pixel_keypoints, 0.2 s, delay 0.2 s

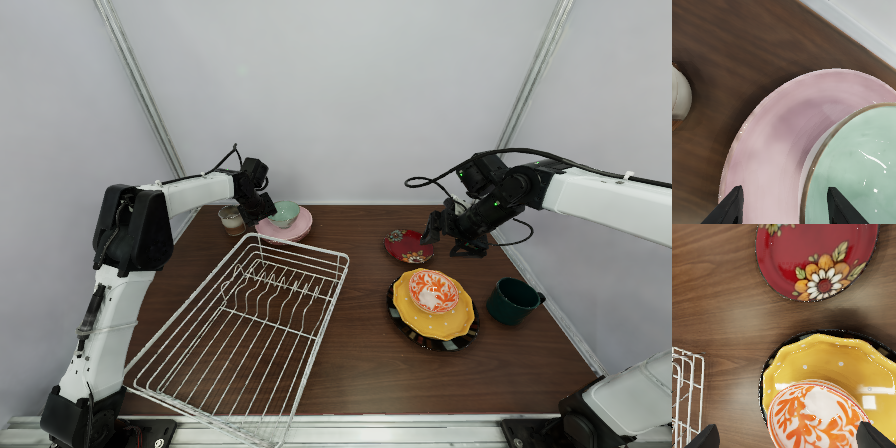R 242 53 577, -32 51 80, 92 36 14, 78. L -242 -23 830, 1 33 95, 86 -48 15, 50. Camera 582, 0 -77 -63

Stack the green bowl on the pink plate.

R642494500583522499621545501 L407437383434453402412472402
